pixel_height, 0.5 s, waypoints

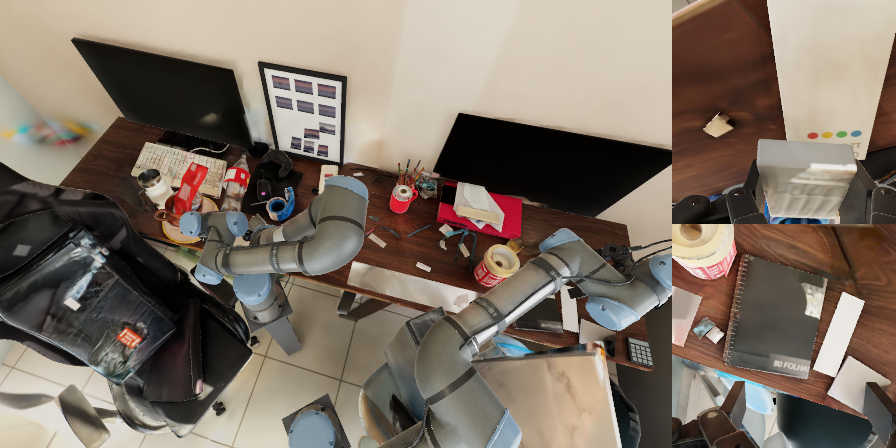R 713 903 299, 14 97 19, 98 -16 10, 80. L -337 1112 620, 32 86 40, -78 0 62, 57. Camera 1194, 0 86 50, 100 0 0

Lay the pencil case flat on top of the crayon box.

R587293291500500500501 L244230070506483495460
